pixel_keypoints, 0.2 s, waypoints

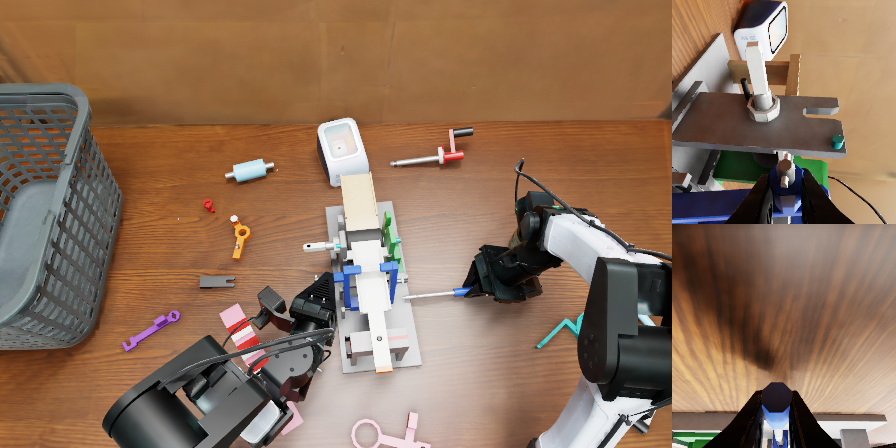R 254 124 880, -44 47 76, 10 87 -48, 14. L -14 99 790, 31 -77 56, -3 -60 -80, 16. Camera 866, -1 -48 -88

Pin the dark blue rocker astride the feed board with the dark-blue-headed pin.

R674562499627592495630608503 L468684500492582508492592492
